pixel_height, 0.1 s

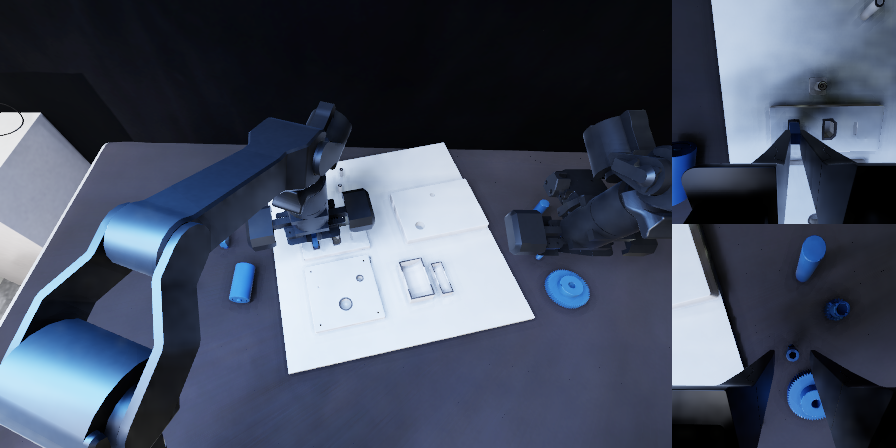R 323 497 256, 0 98 21, 100 0 -3, 32. L -58 497 283, -3 99 15, 98 0 19, 6. Camera 538, -3 85 53, 100 4 0

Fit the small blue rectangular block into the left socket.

R549248038500500500501 L314237040504500501494
